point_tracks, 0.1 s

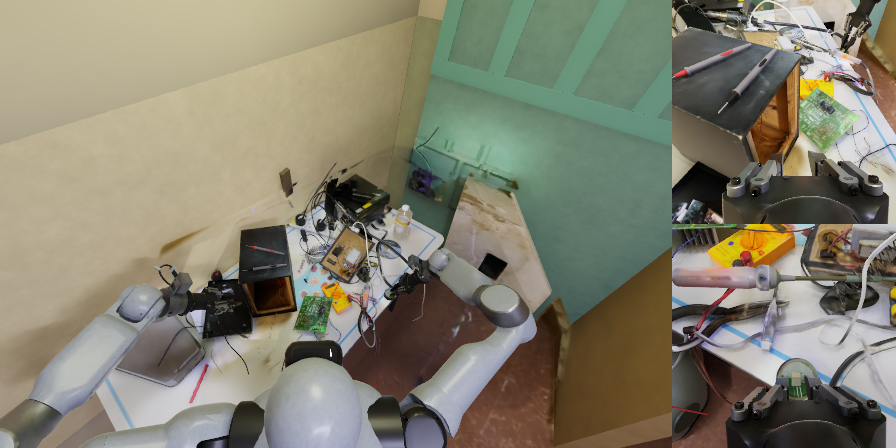R 238 292 1283, -50 52 69, 22 -70 68, 19. L -325 251 987, 55 18 82, 61 58 -54, 28. Camera 1161, 2 -69 -72
0: (410.8, 281.5, 1.200)
1: (391.4, 296.3, 1.270)
2: (392.3, 288.5, 1.296)
10: (204.0, 301.3, 0.889)
11: (240.3, 305.6, 0.974)
12: (234.0, 295.2, 1.000)

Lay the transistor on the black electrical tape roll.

0: (411.0, 281.5, 1.200)
1: (391.5, 296.7, 1.268)
2: (392.4, 288.0, 1.298)
10: (204.0, 301.3, 0.889)
11: (240.3, 305.7, 0.974)
12: (233.9, 295.1, 1.000)
